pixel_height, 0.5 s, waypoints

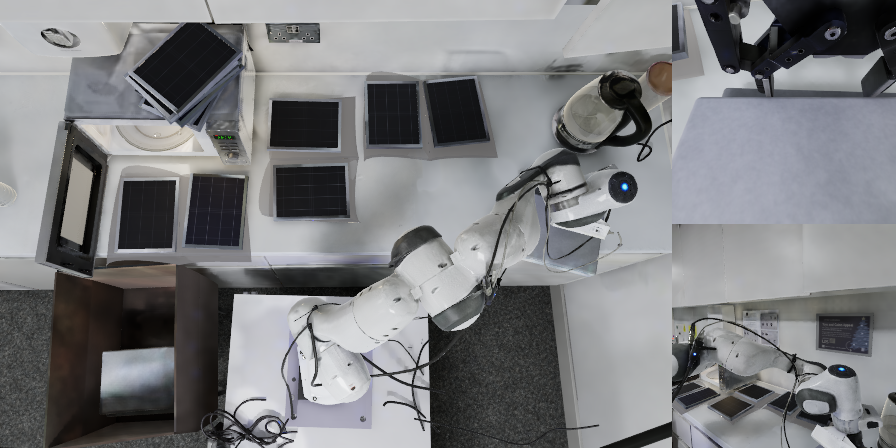R 649 1331 426, 6 97 25, 96 1 -26, 88. Camera 1410, 2 97 25, 100 -2 0

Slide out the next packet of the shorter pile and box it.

R567203117500500500500
